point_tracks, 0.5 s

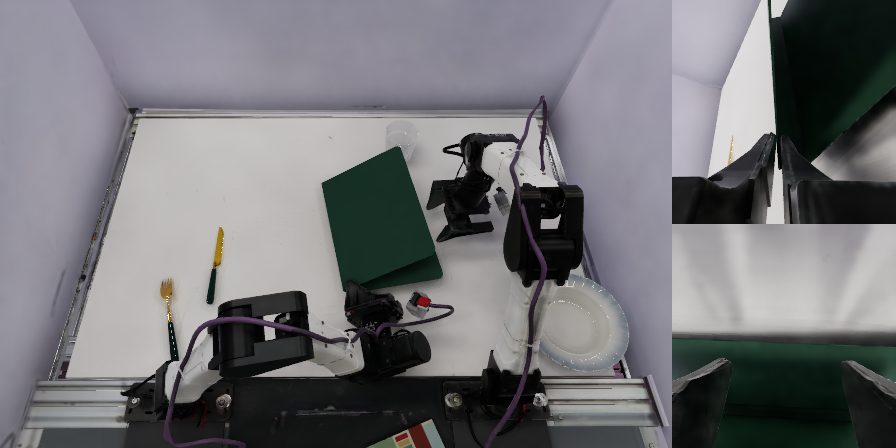R 235 -6 1063, -13 54 83, 15 84 -52, 81. L 41 131 975, -7 -80 59, 49 49 72, 3. Camera 953, 0 -51 -86
0: (456.7, 190.3, 0.963)
1: (432.6, 203.6, 1.089)
2: (444.4, 240.4, 1.037)
10: (361.0, 340.2, 0.904)
11: (357.9, 288.2, 0.983)
12: (352.8, 283.8, 0.966)

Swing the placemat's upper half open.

0: (452.2, 189.7, 0.964)
1: (428.7, 203.0, 1.090)
2: (440.5, 240.1, 1.037)
10: (360.7, 339.2, 0.904)
11: (356.7, 286.8, 0.981)
12: (352.4, 283.1, 0.967)
